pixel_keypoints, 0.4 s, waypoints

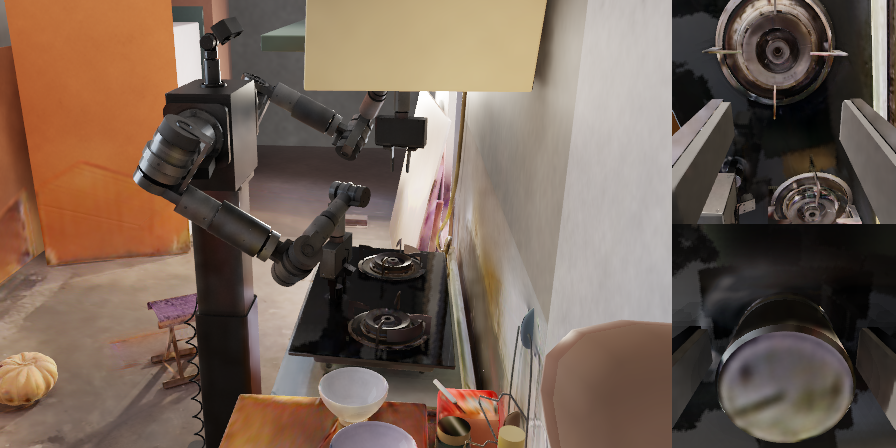R 1 192 1922, 0 94 35, -34 33 -88, 56. L 196 -172 2042, 0 94 34, 95 10 -29, 41. Camera 960, 0 -94 -34

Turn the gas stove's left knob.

R502521490506572489498586493 L564361499571420500555417499
